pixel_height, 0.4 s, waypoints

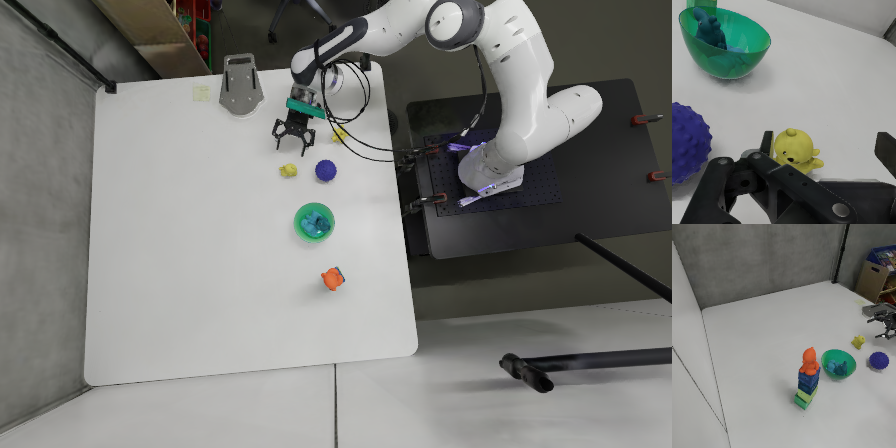R -167 1008 415, -28 42 -86, -93 -34 13, 88. Camera 1131, 0 99 15, 100 0 0

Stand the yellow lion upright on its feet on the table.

R290154124500500500500
